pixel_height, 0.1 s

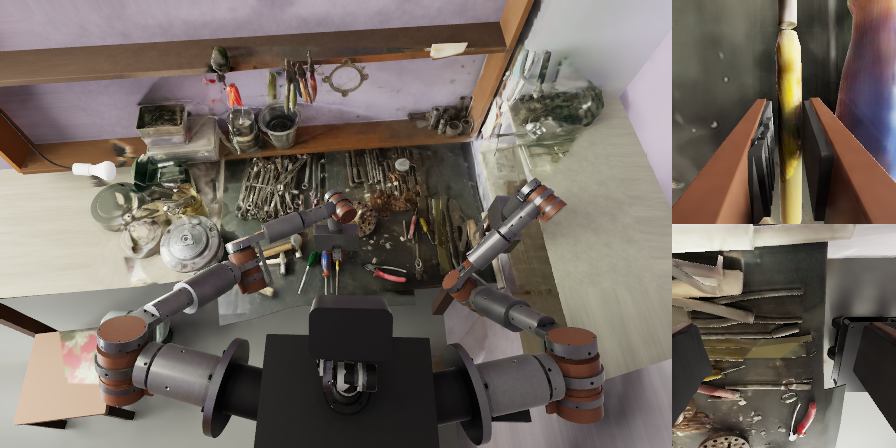R 481 1116 596, -1 100 1, -3 1 -100, 72. L 7 1266 614, 5 98 -20, -100 5 2, 13. Camera 1300, 0 86 51, 100 0 0

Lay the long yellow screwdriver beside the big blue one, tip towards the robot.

R492241183500500500500 L338258030500500501487
